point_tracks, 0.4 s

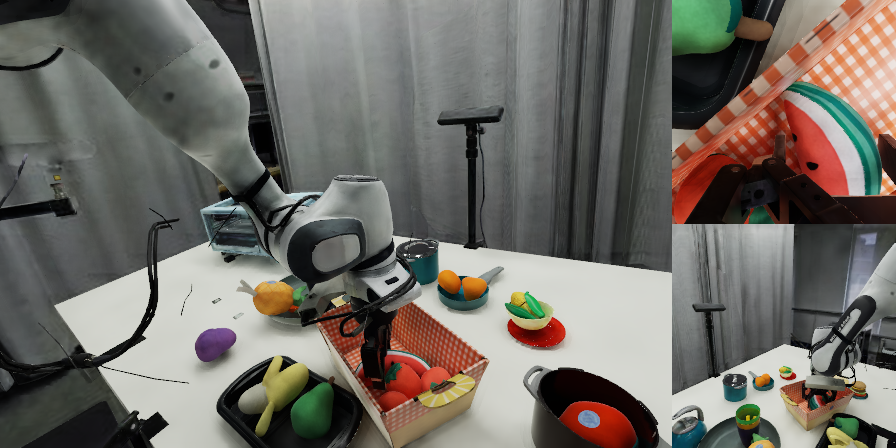R 82 256 583, 14 94 31, 28 -34 90, 69. Camera 464, -16 -94 -31
0: (375.3, 311.1, 0.545)
1: (378.4, 389.4, 0.543)
2: (386.1, 351.9, 0.623)

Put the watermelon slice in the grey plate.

0: (376.1, 311.3, 0.545)
1: (382.0, 379.7, 0.562)
2: (386.3, 358.7, 0.606)
